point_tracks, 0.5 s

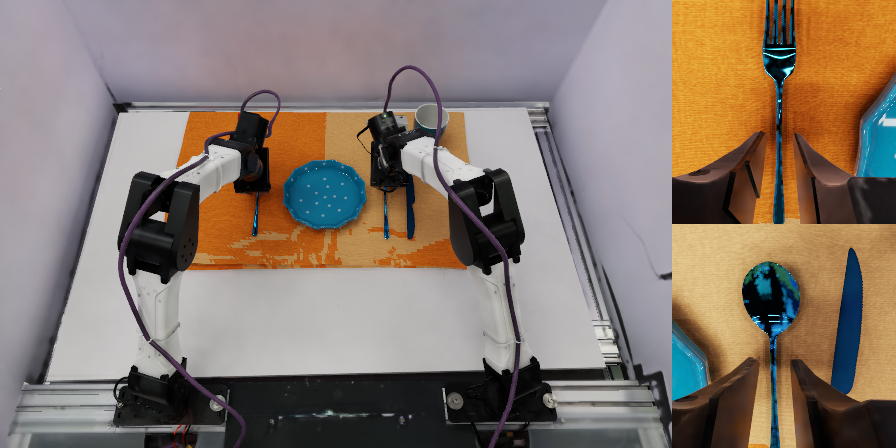R 119 -96 1145, 1 3 100, 100 3 -1, 25. L -186 -84 1131, -2 1 100, 100 -1 2, 21. Camera 964, 1 -51 -86
0: (391.6, 177.1, 1.025)
1: (376.8, 183.1, 1.145)
2: (395.7, 183.8, 1.145)
10: (248.8, 183.4, 1.011)
11: (265.7, 188.2, 1.131)
12: (248.0, 188.3, 1.130)

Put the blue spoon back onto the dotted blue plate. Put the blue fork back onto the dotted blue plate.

0: (390.8, 180.2, 1.030)
1: (376.3, 186.0, 1.150)
2: (395.1, 186.4, 1.149)
10: (249.3, 183.7, 1.020)
11: (266.0, 189.7, 1.141)
12: (248.4, 189.8, 1.140)
